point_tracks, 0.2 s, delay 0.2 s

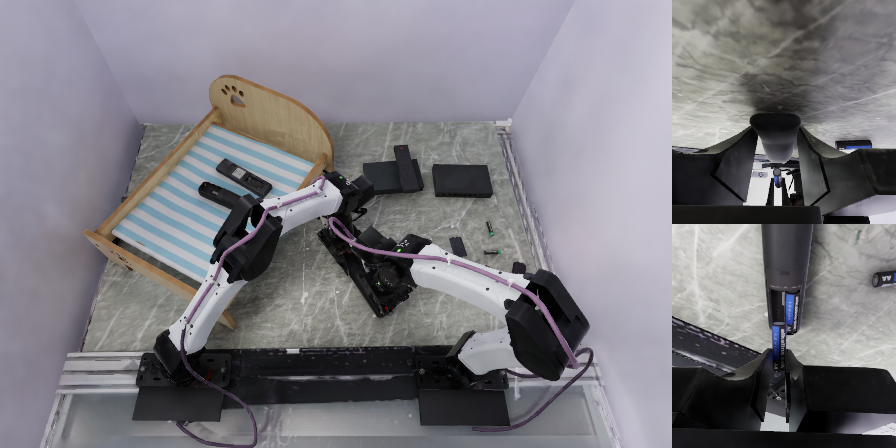R 113 186 927, -12 40 91, 85 -43 30, 13. L 42 103 1030, 11 67 74, 86 -44 27, 41. Camera 958, 2 -50 -86
0: (399.3, 292.9, 0.818)
1: (379.5, 309.3, 0.922)
2: (391.5, 302.1, 0.932)
10: (348.4, 234.0, 0.941)
11: (362.9, 259.1, 1.038)
12: (342.5, 270.3, 1.021)

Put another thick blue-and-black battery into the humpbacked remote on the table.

0: (393.8, 291.8, 0.816)
1: (378.1, 304.6, 0.925)
2: (385.6, 300.8, 0.929)
10: (348.5, 234.0, 0.941)
11: (356.1, 262.8, 1.032)
12: (349.4, 266.5, 1.027)
